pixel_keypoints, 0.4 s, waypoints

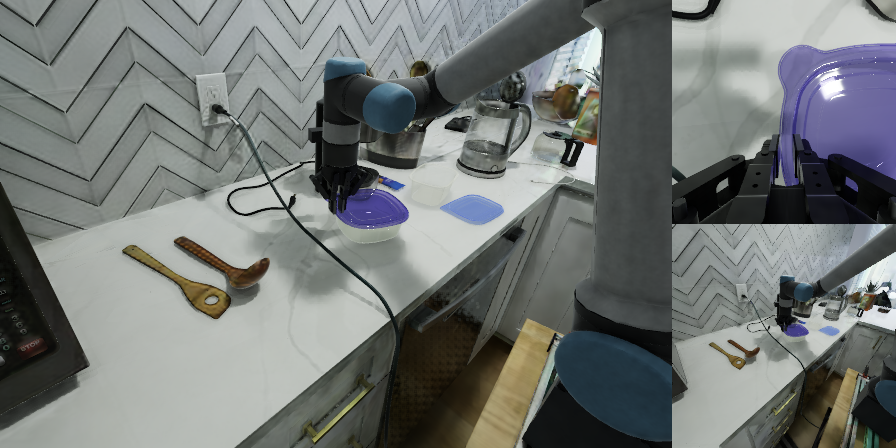R 3 -43 811, -5 84 54, 93 -16 33, 11. Camera 477, 5 -84 -54

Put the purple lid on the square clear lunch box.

R504400503497475505506474500
